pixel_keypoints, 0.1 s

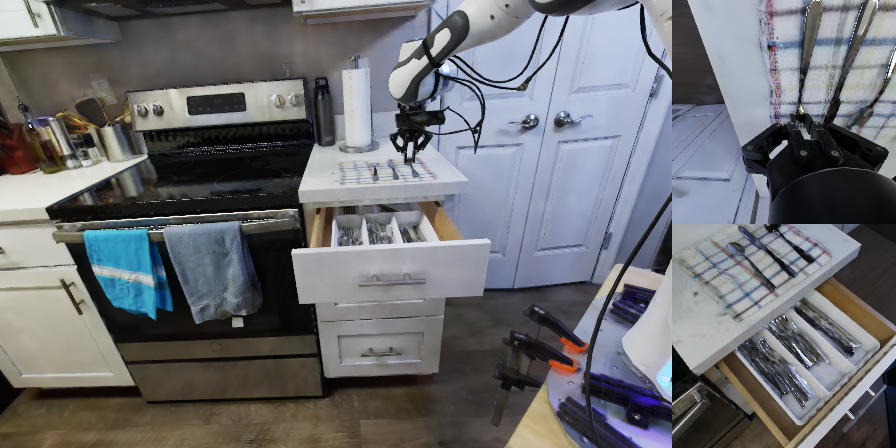R 241 -214 1067, 8 80 60, -100 5 7, 22. Camera 318, -7 -89 -44

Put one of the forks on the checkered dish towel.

R574350500575403501568404499
